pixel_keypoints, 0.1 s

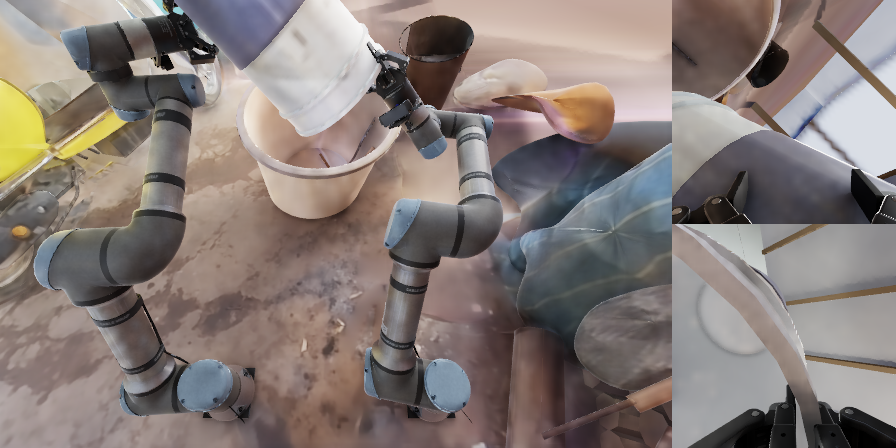R 77 -414 711, -63 -66 -41, 70 -26 -67, 9. L -294 -499 756, 79 -45 43, -39 -90 -22, 88. Camera 1058, -2 -56 -83

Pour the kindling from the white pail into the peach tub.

R553341442520279432527272439 L306235408355198432371267415
